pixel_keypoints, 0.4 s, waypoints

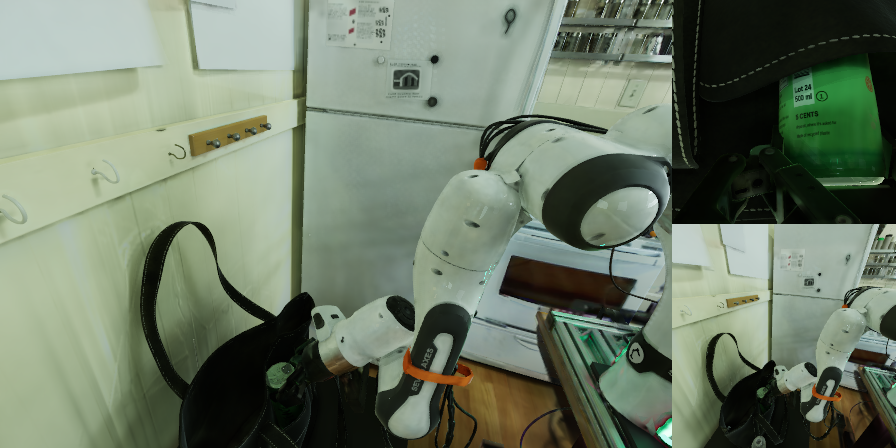R -120 341 698, -69 56 45, -20 45 -87, 64. Camera 879, 7 -89 -45

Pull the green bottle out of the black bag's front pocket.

R476617371439646361430671405
